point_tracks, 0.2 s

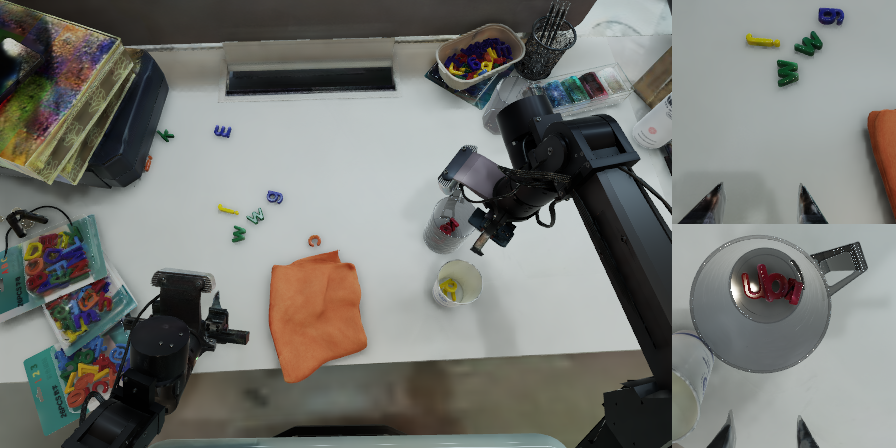R 234 -5 659, -4 28 96, 63 -74 24, 29. L -203 112 661, 4 -48 88, 99 14 3, 35. Camera 755, 0 -37 -93
0: (524.2, 193.5, 0.544)
1: (479.8, 232.9, 0.654)
2: (497.2, 209.3, 0.665)
10: (175.4, 355.3, 0.556)
11: (222.0, 299.4, 0.662)
12: (186.1, 294.6, 0.661)

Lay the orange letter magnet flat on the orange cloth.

0: (541.6, 202.4, 0.533)
1: (488.6, 235.0, 0.645)
2: (511.0, 212.0, 0.655)
10: (192.5, 336.3, 0.561)
11: (238.1, 291.8, 0.672)
12: (203.3, 285.3, 0.671)
